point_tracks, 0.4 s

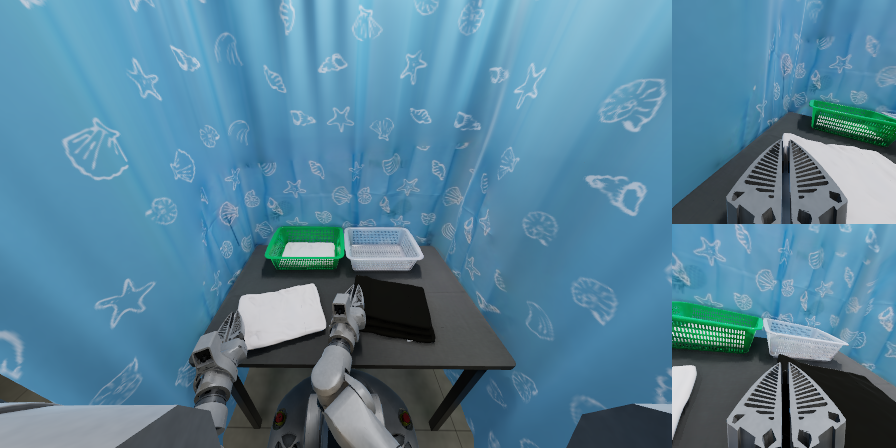R 74 242 721, 26 -31 91, 95 -9 -30, 10. L -331 301 633, -27 -31 91, 94 -27 19, 9. Base. Camera 656, 0 -86 -50
0: (349.5, 312.4, 0.611)
1: (352.1, 289.0, 0.725)
2: (359.9, 289.1, 0.716)
10: (225.9, 348.8, 0.524)
11: (239.6, 314.4, 0.636)
12: (230.4, 317.6, 0.631)
base: (0.000, 0.000, 0.000)

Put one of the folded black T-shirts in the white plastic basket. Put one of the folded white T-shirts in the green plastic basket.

0: (355.2, 309.3, 0.600)
1: (357.7, 285.8, 0.713)
2: (363.1, 286.1, 0.708)
10: (224.4, 342.5, 0.515)
11: (236.9, 309.5, 0.626)
12: (230.3, 311.6, 0.622)
